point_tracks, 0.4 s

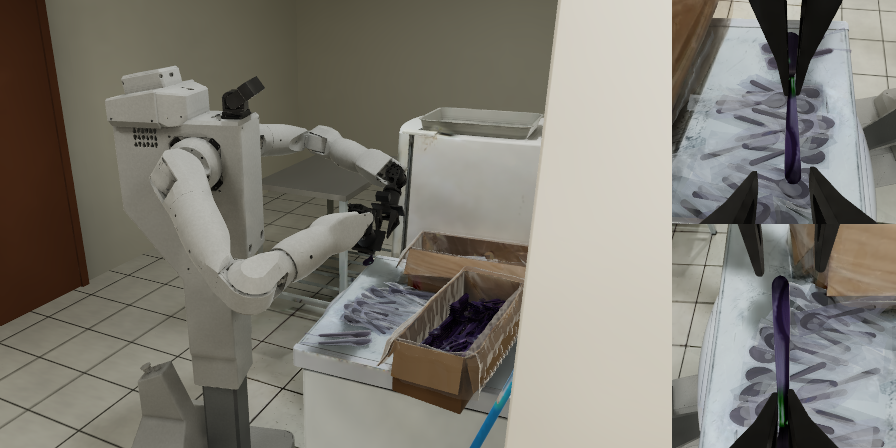R 112 85 1829, 25 47 85, 92 14 -35, 6. L 149 31 1891, -24 90 -37, -94 -11 33, 31. Base. Head 6 55. Camera 917, 0 -94 -34
0: (364.3, 233.6, 1.727)
1: (368.4, 250.8, 1.833)
2: (376.5, 252.2, 1.824)
10: (390.5, 200.5, 1.936)
11: (375.0, 232.8, 1.900)
12: (390.4, 234.7, 1.883)
base: (0.000, 0.000, 0.000)
head: (0.100, 0.956)

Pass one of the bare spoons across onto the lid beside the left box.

0: (364.3, 233.6, 1.727)
1: (369.4, 251.0, 1.832)
2: (375.5, 252.0, 1.825)
10: (388.2, 206.4, 1.935)
11: (373.4, 238.7, 1.897)
12: (387.2, 240.6, 1.882)
head: (0.100, 0.959)
